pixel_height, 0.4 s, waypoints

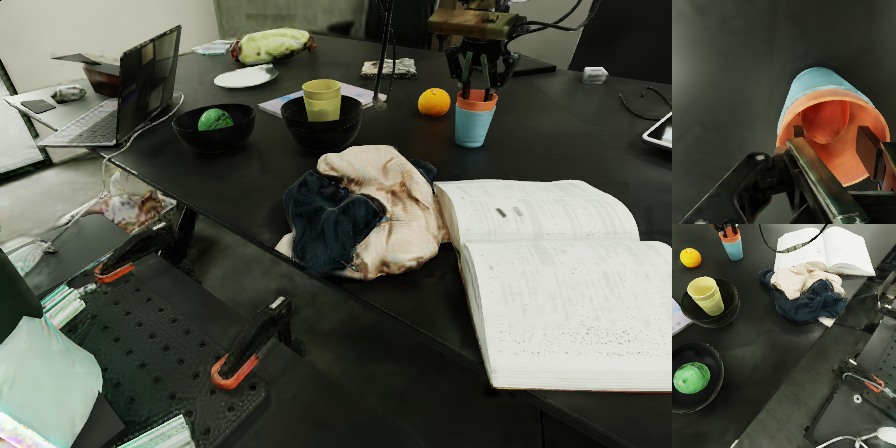R 273 270 789, 10 99 10, -76 1 65, 43. Camera 371, -2 59 81, 100 3 0

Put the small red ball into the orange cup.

R477095105500501501511
